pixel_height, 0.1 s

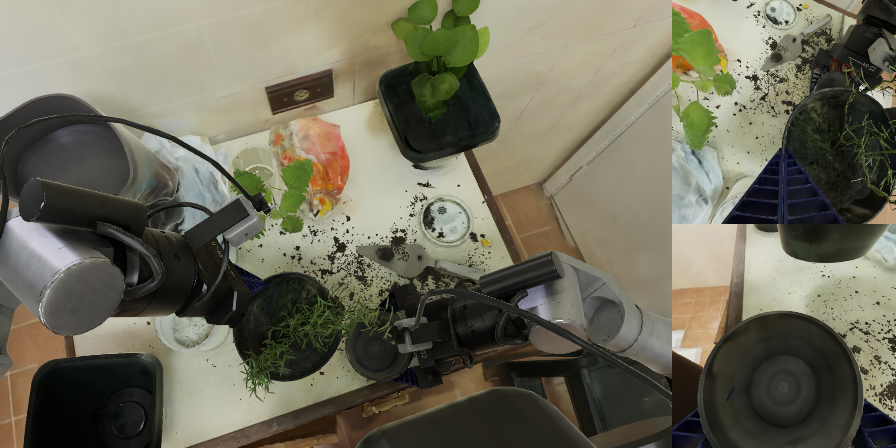R 67 808 71, -77 61 -18, -23 0 97, 89. L -99 636 136, 53 83 15, 55 -21 -81, 3. Camera 840, 0 95 32, 100 0 0

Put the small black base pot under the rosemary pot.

R378346032500500500465 L261284203500500500497
